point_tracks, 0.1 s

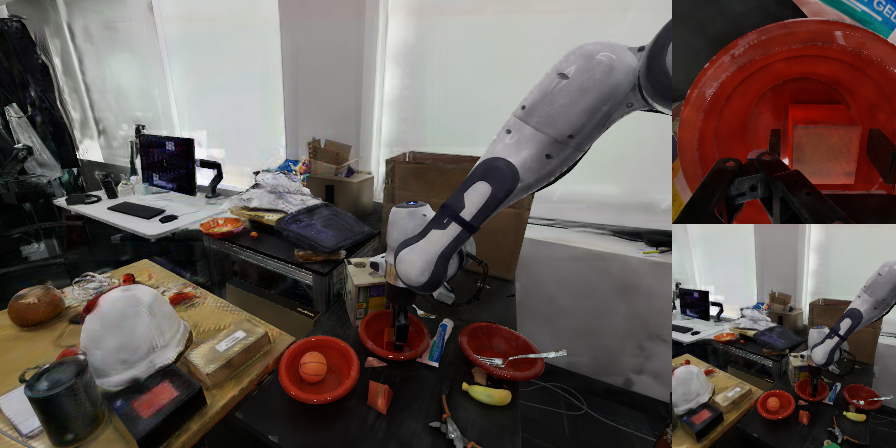R 152 282 723, 1 94 34, -10 34 -94, 66. Camera 564, 1 -93 -36
0: (400.4, 296.2, 0.683)
1: (395.5, 326.1, 0.764)
2: (398.7, 350.4, 0.683)

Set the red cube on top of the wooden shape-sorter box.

0: (399.2, 296.5, 0.683)
1: (394.0, 325.7, 0.765)
2: (396.0, 350.2, 0.686)
